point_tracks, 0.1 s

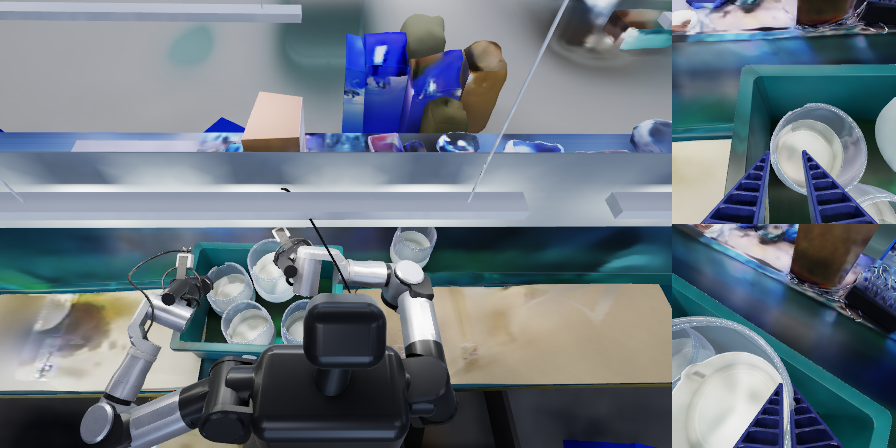R -155 79 1263, -33 -19 92, 84 -51 20, 7. L -434 169 1248, -1 -24 97, 100 0 1, 32. Camera 1416, 2 -57 -82
0: (297.6, 258.1, 1.152)
1: (285.1, 250.3, 1.260)
2: (292.2, 246.0, 1.266)
10: (188.5, 291.3, 1.131)
11: (209.9, 276.3, 1.248)
12: (193.6, 276.3, 1.248)

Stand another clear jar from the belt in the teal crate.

0: (298.3, 264.5, 1.183)
1: (287.1, 256.2, 1.292)
2: (292.2, 253.0, 1.296)
10: (188.5, 291.4, 1.131)
11: (209.9, 276.3, 1.248)
12: (193.6, 276.3, 1.248)
